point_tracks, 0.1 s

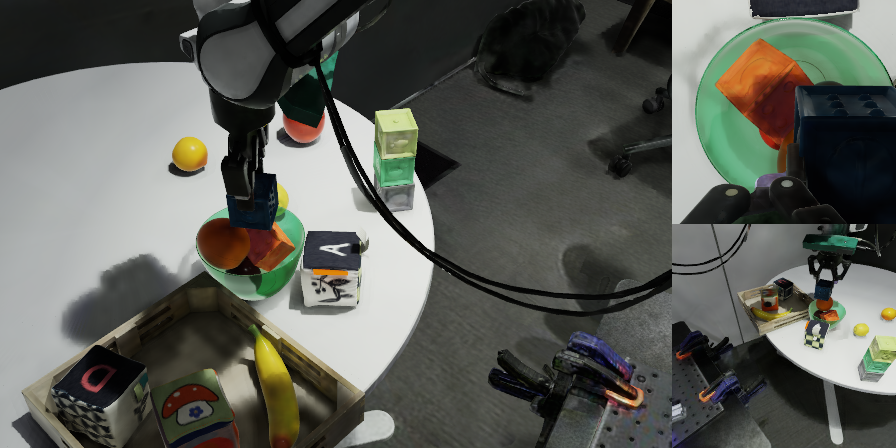R -109 -44 1009, 0 73 68, -15 67 -73, 52. Camera 830, 0 -75 -66
0: (243.7, 111.6, 0.927)
1: (257.1, 172.0, 1.035)
2: (244.4, 208.1, 0.983)

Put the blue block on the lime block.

0: (276.9, 87.8, 0.936)
1: (283.0, 160.1, 1.029)
2: (279.3, 175.7, 1.004)
